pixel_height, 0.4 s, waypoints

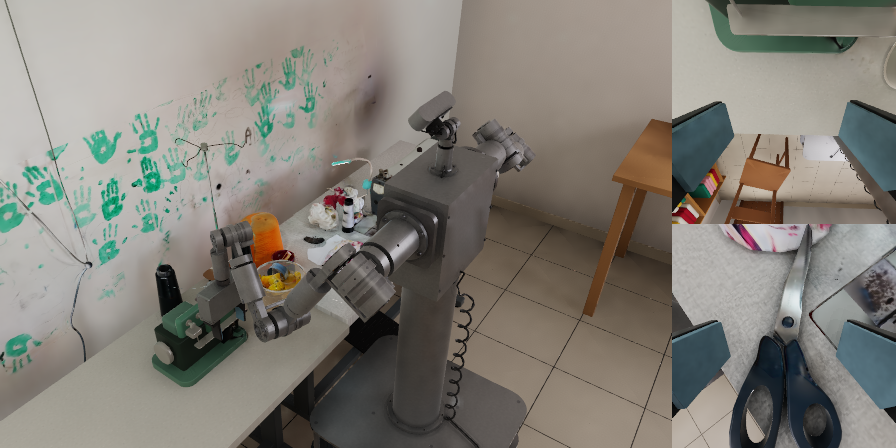R 244 1276 1767, -50 85 -15, -29 0 96, 82. L -292 1142 1180, 1 100 -3, 57 2 82, 82. Camera 1314, 0 56 83, 100 0 0

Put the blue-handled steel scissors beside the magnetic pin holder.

R402239038499500500497 L229324172500500500500
